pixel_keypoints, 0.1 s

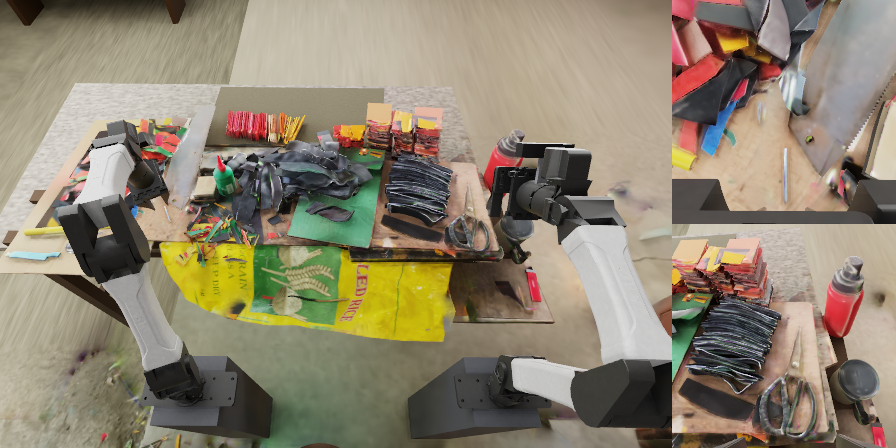R 369 -36 802, 0 -27 96, 100 2 1, 74. L -469 -51 987, -16 25 95, 89 -39 25, 32. Camera 879, 1 -53 -85

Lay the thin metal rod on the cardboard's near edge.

R698497500648474500691476500 L311450511336467509316478509
